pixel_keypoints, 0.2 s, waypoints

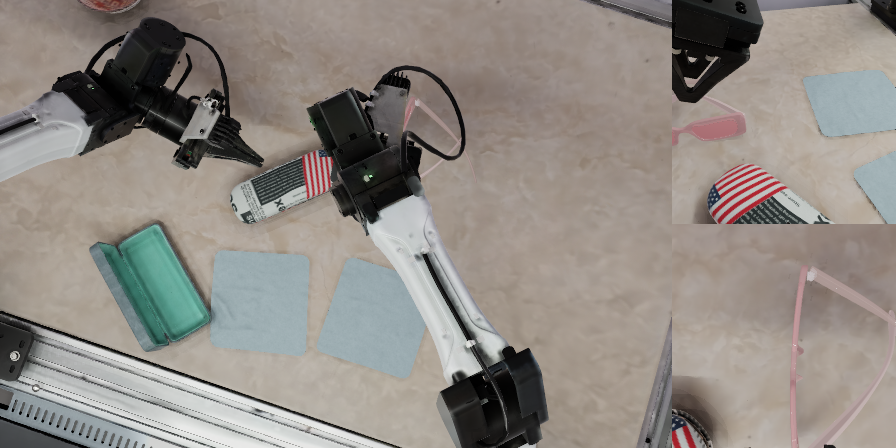R 63 -93 1038, 17 -26 95, 97 23 -11, 29. L -107 -83 1021, 85 45 26, -44 89 -12, 0. Camera 1125, 0 -14 -99

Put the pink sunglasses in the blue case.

R537421505533391506573406503 L334337503413417503422393504
